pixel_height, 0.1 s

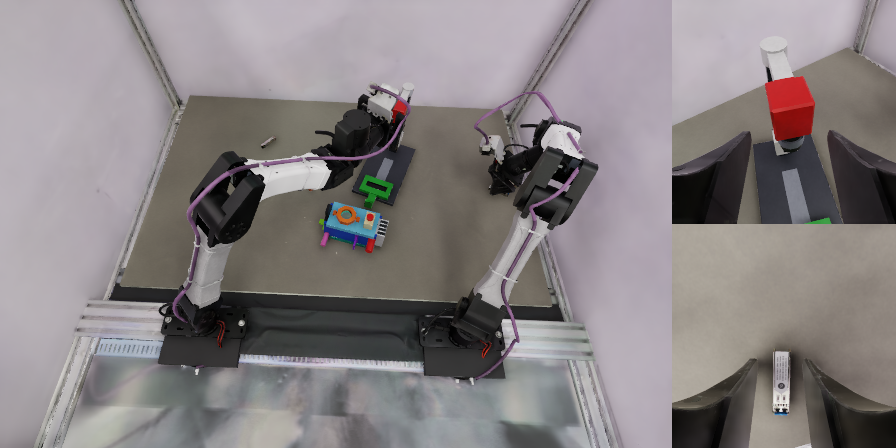R 486 849 609, -46 87 20, 43 2 90, 37. L 145 630 653, 57 2 82, 82 2 -58, 64. Camera 869, 1 87 49, 100 -2 0

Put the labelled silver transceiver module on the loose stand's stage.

R494186018500502500499 L390119239500500500501
